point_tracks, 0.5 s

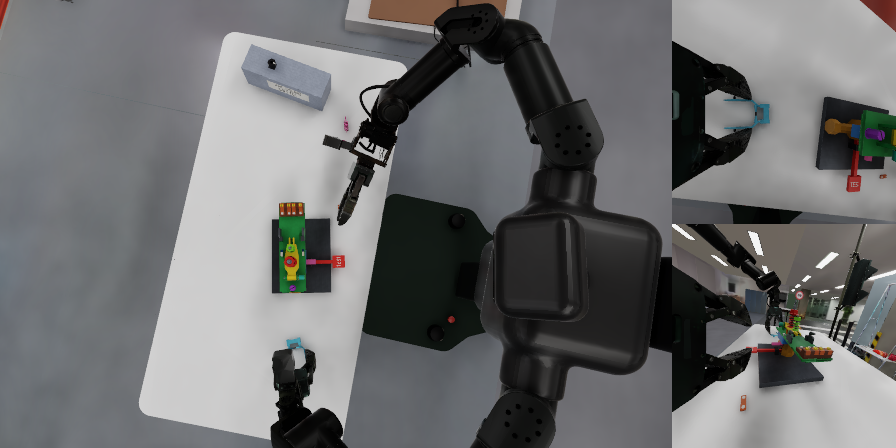R 13 -7 1084, -39 90 20, -5 -24 97, 44. L -118 376 1150, -6 -26 96, 98 -17 1, 57. Camera 1193, 1 -11 -99
0: (358.0, 181.0, 1.060)
1: (341.3, 224.1, 1.052)
2: (339.9, 218.7, 1.115)
10: (293.5, 379.6, 1.034)
11: (308.5, 350.9, 1.150)
12: (282.4, 355.6, 1.150)

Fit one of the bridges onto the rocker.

0: (356.1, 177.9, 1.062)
1: (342.3, 221.1, 1.072)
2: (339.0, 215.8, 1.114)
10: (303.1, 381.1, 1.009)
11: (310.0, 348.8, 1.120)
12: (297.5, 351.0, 1.120)
